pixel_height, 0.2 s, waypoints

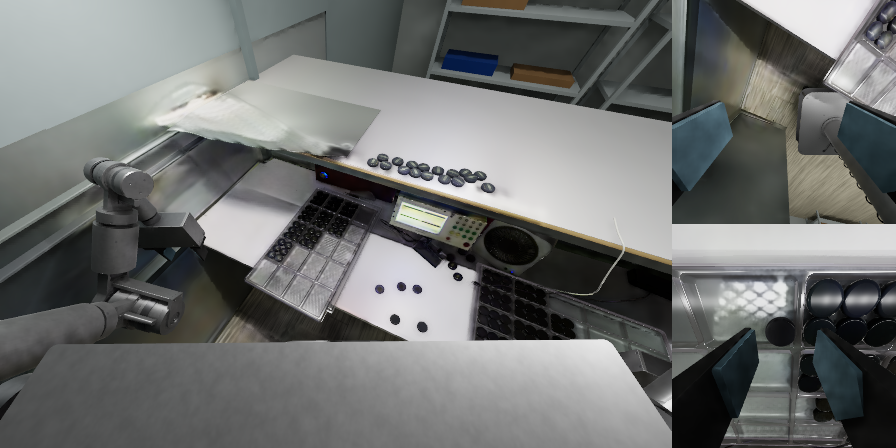R 697 691 35, 0 100 -1, -90 0 44, 42. L -412 549 324, 1 100 -1, 100 -1 2, 82. Base. Camera 753, 0 79 62, 100 0 0

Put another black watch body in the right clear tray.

R609380076500500499501 L187254203 B500500500
